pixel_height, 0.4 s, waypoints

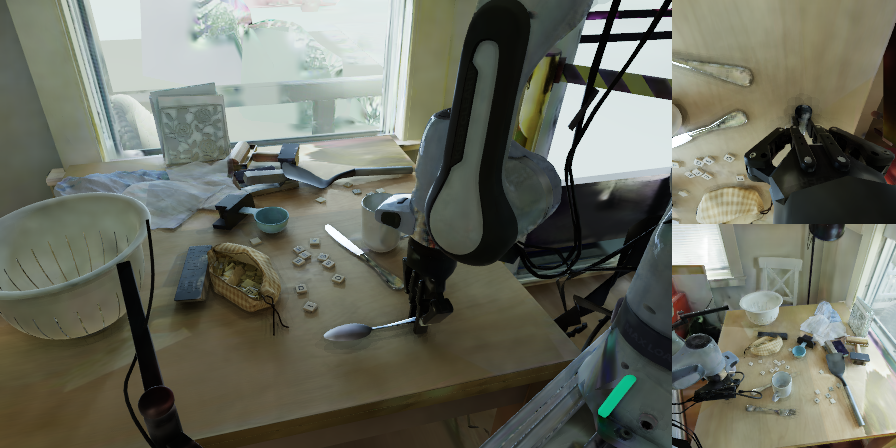R 133 541 550, -6 100 -2, 25 0 -97, 20. Camera 558, 0 54 84, 100 0 0

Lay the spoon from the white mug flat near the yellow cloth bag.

R418326008500501500480
